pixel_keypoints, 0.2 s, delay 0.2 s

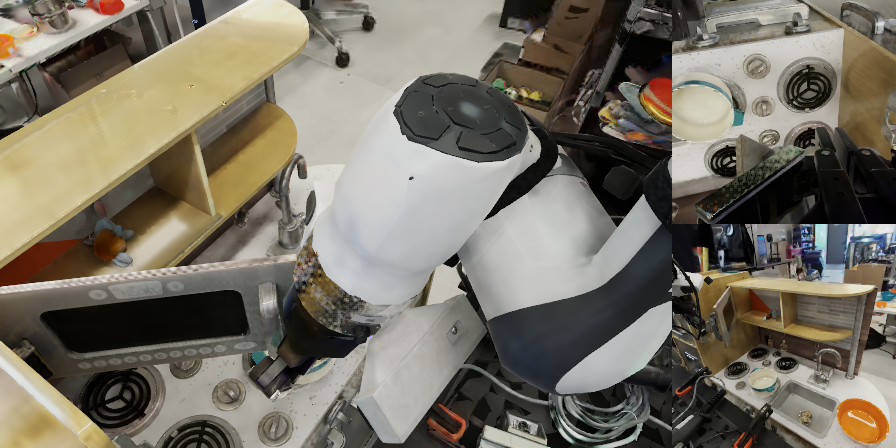R -49 150 519, -34 61 72, -61 43 -66, 9. Camera 867, 0 -67 -74

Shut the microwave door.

R481613526452690520437713527
